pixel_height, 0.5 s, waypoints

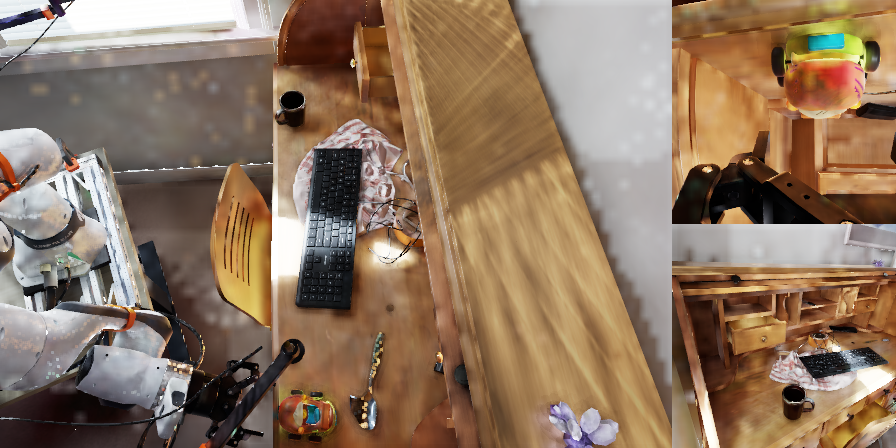R -139 922 58, 86 47 -17, 19 0 98, 88. Camera 1015, -1 89 45, 100 1 0

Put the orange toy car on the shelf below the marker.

R266408079501500504501
